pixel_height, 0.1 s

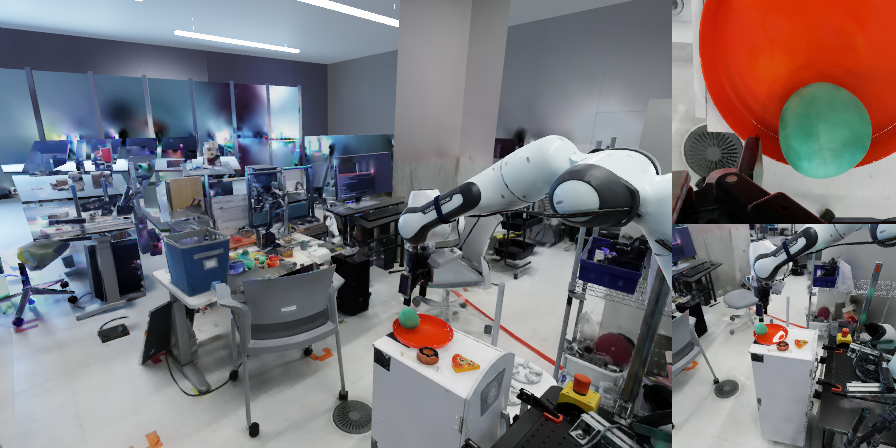R 241 526 1017, -3 100 -2, -69 -3 -73, 86. Camera 626, 0 27 96, 100 0 0

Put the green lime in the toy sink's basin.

R410302090501500497501
